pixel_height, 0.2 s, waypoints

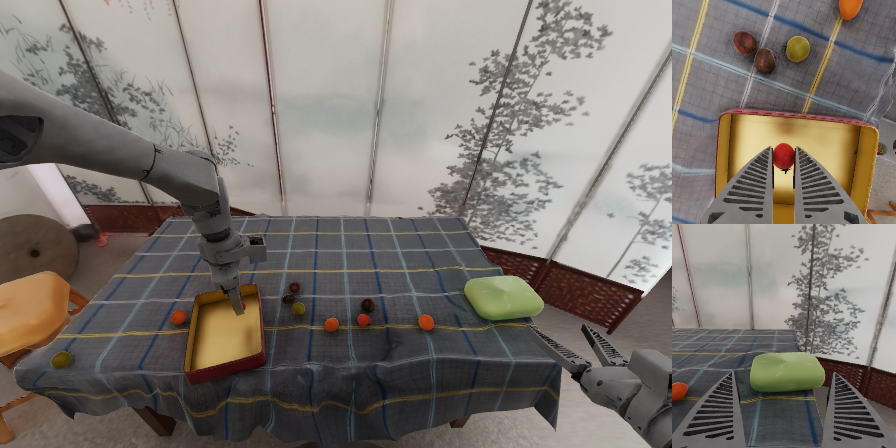R 512 541 367, -1 26 97, 100 0 2, 119. L -250 598 469, 0 100 0, 36 0 -93, 28. Base. Camera 675, 1 57 82, 100 -2 0

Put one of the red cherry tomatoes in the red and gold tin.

R558330133 L240307069500499500497 B500500500
